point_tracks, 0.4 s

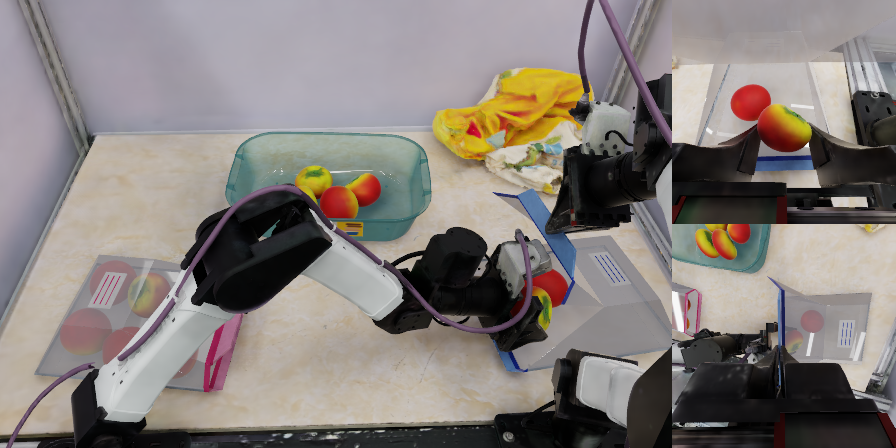R 294 -1 760, -30 12 95, 95 3 30, 4. L 295 135 860, 95 7 31, 18 68 -71, 69. Camera 750, 0 -72 -69
0: (625.4, 210.1, 0.647)
1: (547.8, 222.6, 0.757)
2: (562.8, 223.2, 0.764)
10: (460.8, 311.6, 0.823)
11: (543.7, 337.5, 0.828)
12: (518.6, 290.9, 0.892)

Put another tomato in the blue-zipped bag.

0: (625.4, 210.2, 0.647)
1: (549.1, 222.6, 0.757)
2: (561.6, 223.2, 0.763)
10: (463.8, 315.9, 0.830)
11: (541.3, 327.6, 0.847)
12: (526.9, 302.0, 0.882)
